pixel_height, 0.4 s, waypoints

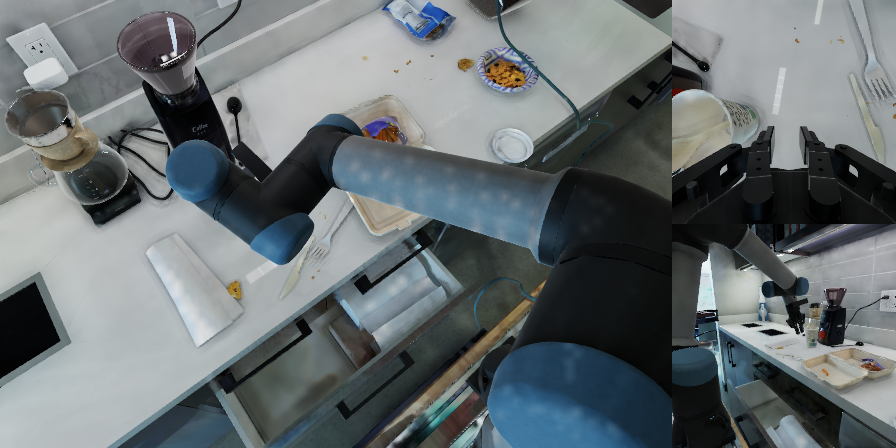R -163 725 378, 3 96 28, 72 17 -68, 26. Camera 841, 0 90 44, 100 0 0

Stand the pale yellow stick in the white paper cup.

R292261048532458459501
